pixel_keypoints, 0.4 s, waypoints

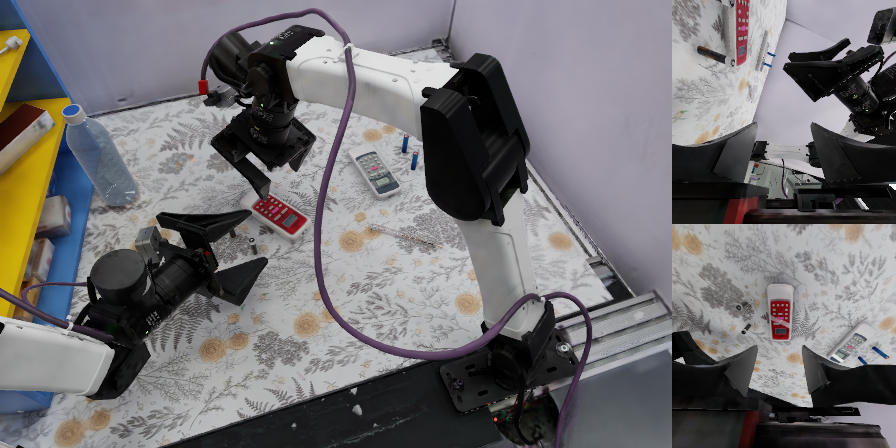R -97 -76 767, -27 36 89, 62 -64 45, 72. L -126 22 681, 55 -58 60, -18 -79 -59, 83. Camera 702, 0 -57 -82

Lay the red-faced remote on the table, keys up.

R454362484423448488460400485 L351606500402477498423564502
